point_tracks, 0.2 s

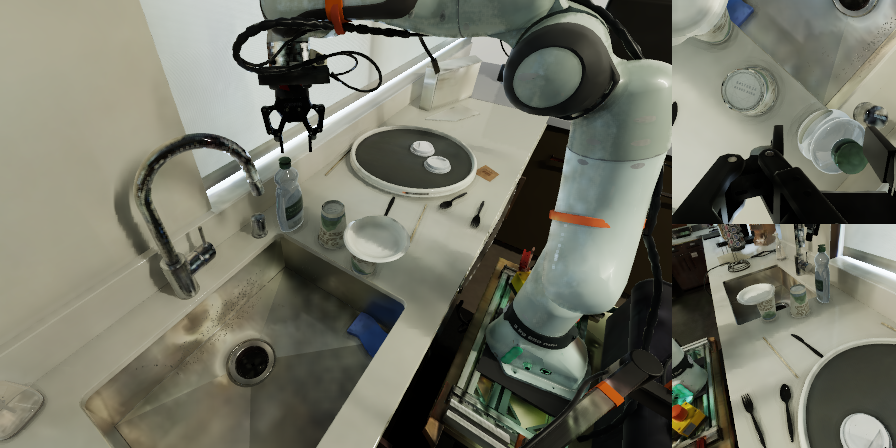R -93 -176 752, 2 89 46, -100 6 -7, 60. Camera 824, 0 -73 -68
0: (292.2, 93.7, 0.696)
1: (313.6, 148.1, 0.755)
2: (279.0, 149.5, 0.749)

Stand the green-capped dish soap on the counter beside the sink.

0: (284.8, 88.2, 0.709)
1: (304.9, 143.3, 0.761)
2: (271.2, 143.0, 0.762)
